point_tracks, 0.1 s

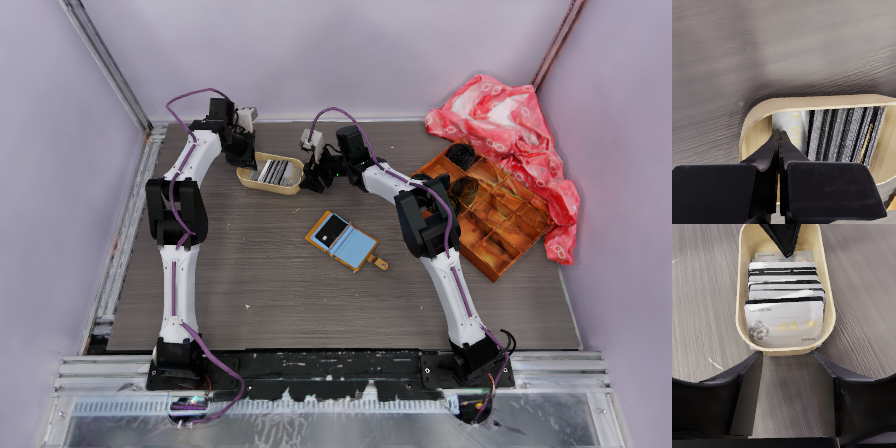R -86 -131 1134, -88 -1 47, 27 -84 48, 50. L -237 -169 1175, 31 3 95, 95 9 -31, 0. Camera 966, -2 -49 -87
0: (343.5, 174.7, 1.077)
1: (301.2, 186.8, 1.117)
2: (308.8, 167.1, 1.151)
10: (230.7, 157.6, 1.060)
11: (256.8, 165.4, 1.172)
12: (250.6, 165.1, 1.178)

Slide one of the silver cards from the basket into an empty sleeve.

0: (343.6, 174.6, 1.078)
1: (301.2, 186.7, 1.118)
2: (308.9, 167.0, 1.151)
10: (231.0, 157.9, 1.060)
11: (256.9, 165.8, 1.171)
12: (250.7, 165.5, 1.177)
